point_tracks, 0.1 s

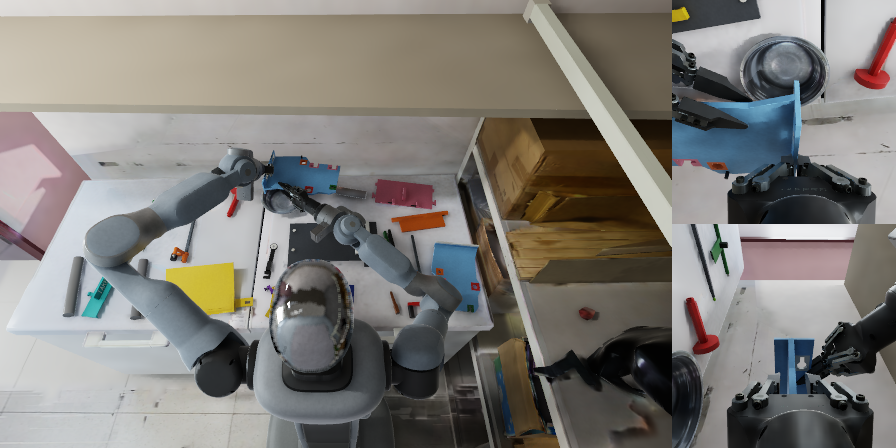R -191 -128 1216, -79 -51 35, -1 -56 -83, 30. L -237 -199 1242, 11 -18 98, -99 -12 9, 5. Camera 1177, -1 -56 -83
0: (307.3, 203.9, 1.174)
1: (282.1, 191.7, 1.236)
2: (280.2, 182.3, 1.195)
10: (258.2, 168.9, 1.124)
11: (265.8, 167.6, 1.243)
12: (272.6, 168.3, 1.241)

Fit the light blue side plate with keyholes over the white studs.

0: (305.3, 202.7, 1.178)
1: (280.3, 190.5, 1.240)
2: (278.3, 181.2, 1.199)
10: (258.1, 168.9, 1.124)
11: (266.5, 167.6, 1.243)
12: (271.9, 168.2, 1.241)
